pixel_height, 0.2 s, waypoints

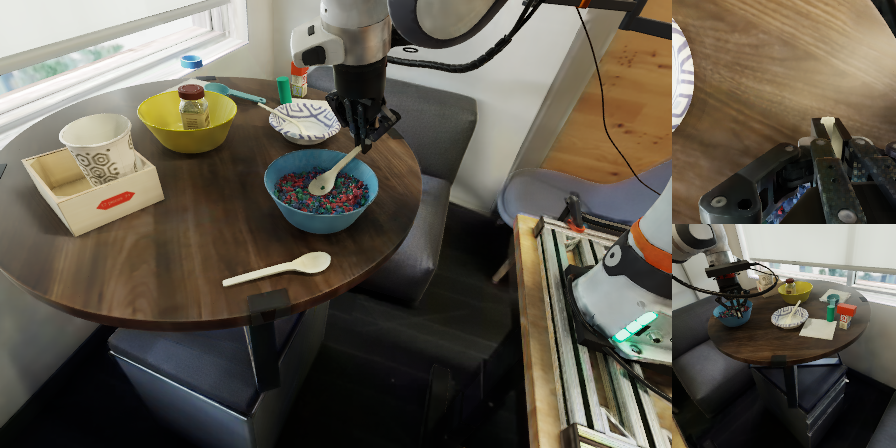R 78 299 543, 20 95 22, 76 0 -65, 9. Camera 379, 7 67 74, 99 -10 0

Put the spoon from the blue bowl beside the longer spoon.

R364144082500501500491
